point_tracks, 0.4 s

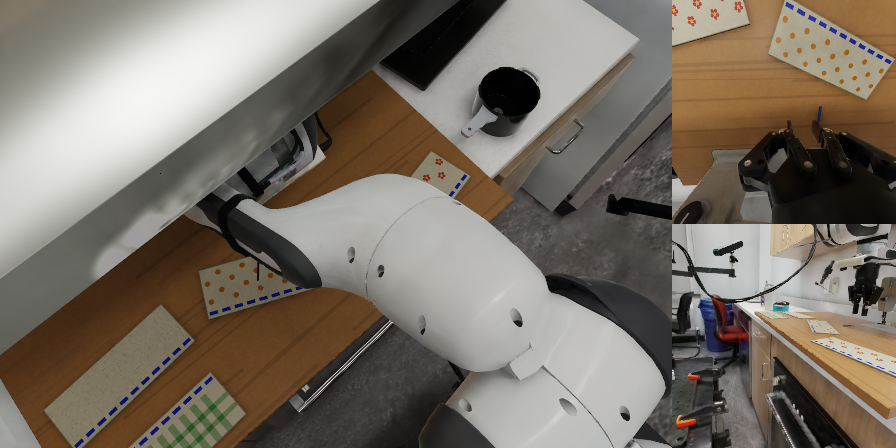R -138 -57 884, -3 38 92, -77 58 -27, 40. Camera 907, 0 -38 -93
0: (244.1, 153.5, 0.773)
1: (268.0, 179.8, 0.891)
2: (238.9, 200.0, 0.876)

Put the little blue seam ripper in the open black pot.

0: (220.6, 163.1, 0.766)
1: (250.0, 188.0, 0.884)
2: (220.6, 208.4, 0.870)
